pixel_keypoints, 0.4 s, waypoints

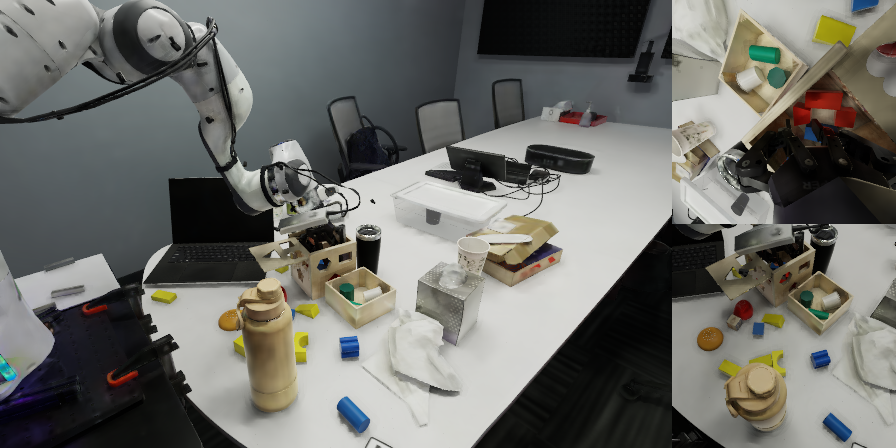R -9 98 1049, 36 87 34, -89 22 39, 42. Camera 630, -1 -90 -44

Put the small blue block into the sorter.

R478452456507507455483516458
